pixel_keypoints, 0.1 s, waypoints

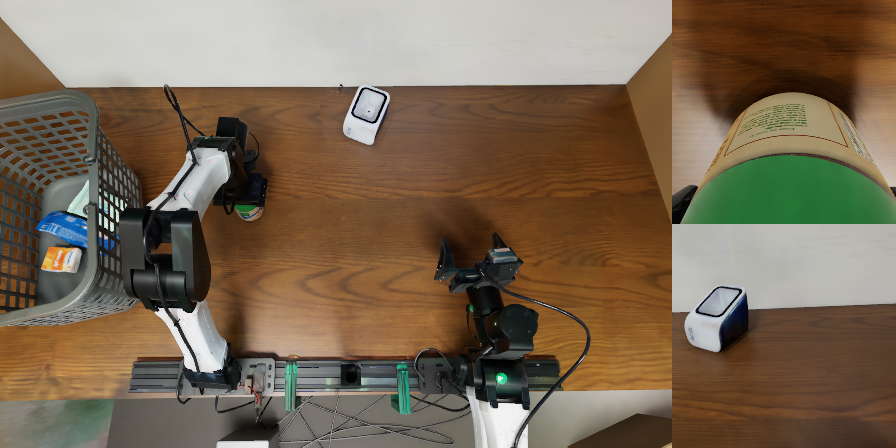R 256 34 723, -10 -90 42, 99 -8 6, 97. L -213 -55 895, 0 29 96, 100 3 -1, 68. Camera 871, 0 -35 -94

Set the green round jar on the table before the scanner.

R649619500 L398437498434466498389465499
